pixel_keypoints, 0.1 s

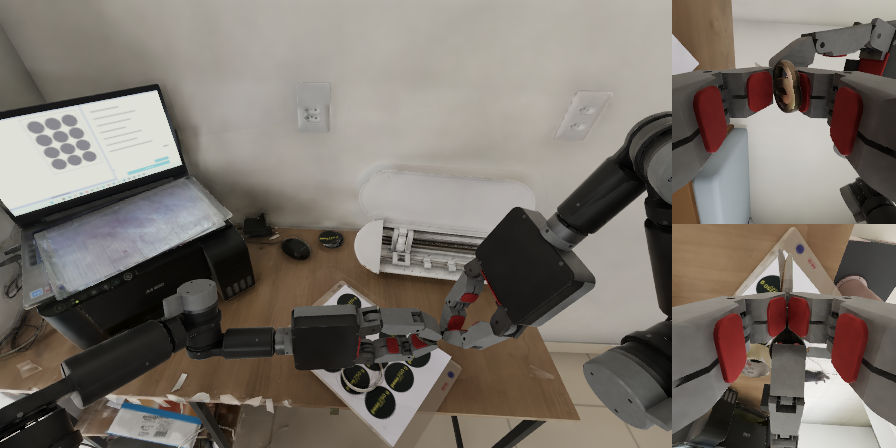R 213 207 601, -33 71 62, 6 67 -74, 11. L 186 201 587, 100 -2 7, 3 -75 -66, 12. Base. Camera 687, 2 -74 -67

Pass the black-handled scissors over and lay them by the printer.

R652610500610651503616678496 L536667500602657504598668497 B500500500
